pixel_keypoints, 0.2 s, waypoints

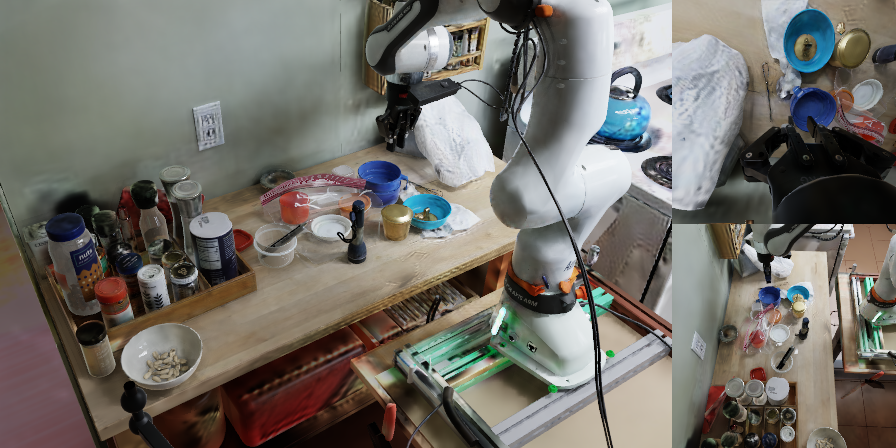R 147 -196 1558, -6 83 56, -75 33 -58, 30. Camera 915, 0 -80 -60

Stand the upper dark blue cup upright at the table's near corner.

R564335513564397512552404515
